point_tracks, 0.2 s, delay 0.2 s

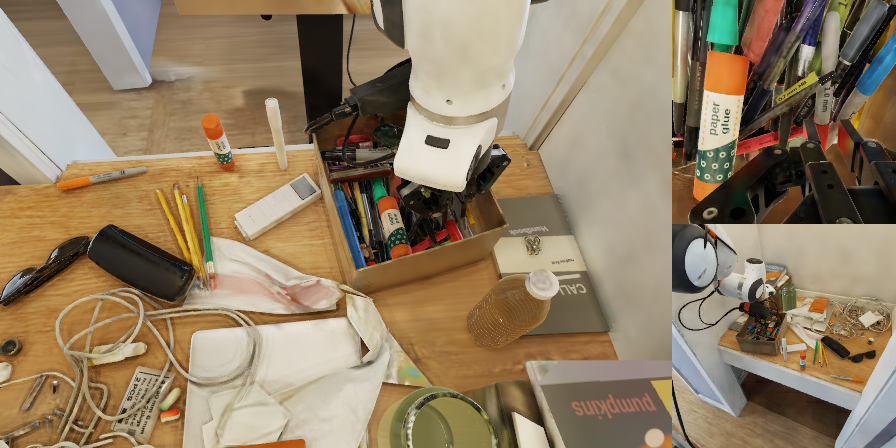R 149 -17 542, 19 50 84, 92 -39 2, 22. Camera 553, 0 -45 -89
0: (454.5, 151.8, 0.440)
1: (435.4, 217.1, 0.541)
2: (464.5, 204.9, 0.542)

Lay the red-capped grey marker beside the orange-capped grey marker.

0: (456.4, 172.1, 0.452)
1: (438.4, 234.0, 0.552)
2: (467.5, 221.7, 0.552)
